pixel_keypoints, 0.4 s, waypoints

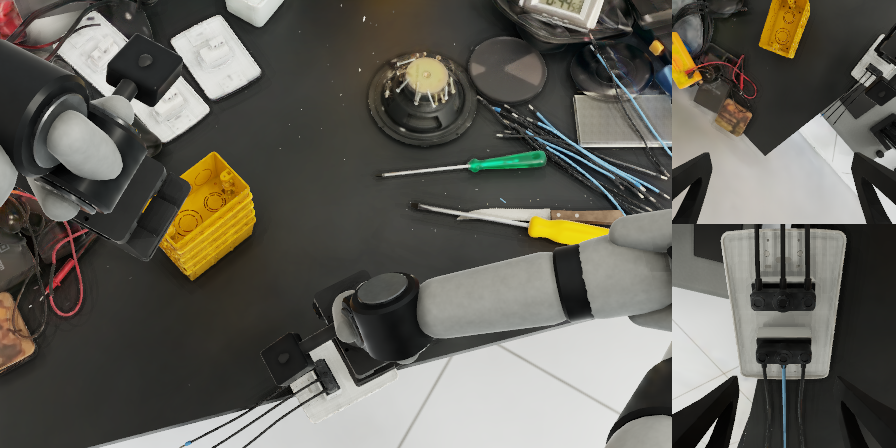R 28 139 1112, 1 41 91, -47 -81 36, 60. L -185 -22 794, -3 17 98, 88 48 -6, 89. Camera 1136, 0 -41 -91

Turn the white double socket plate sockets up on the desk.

R522649532537745529503652529
